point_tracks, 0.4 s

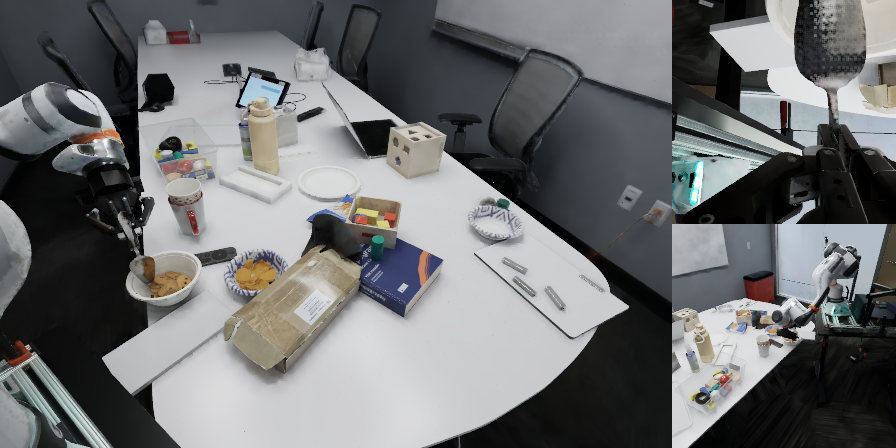R -407 38 719, 43 89 -17, 83 -32 45, 8. Camera 639, 3 -79 -61
0: (114.2, 191.2, 0.739)
1: (126.0, 245.5, 0.713)
2: (141.0, 240.8, 0.725)

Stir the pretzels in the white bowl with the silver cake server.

0: (133.9, 183.5, 0.777)
1: (147.8, 234.0, 0.750)
2: (157.9, 230.9, 0.759)
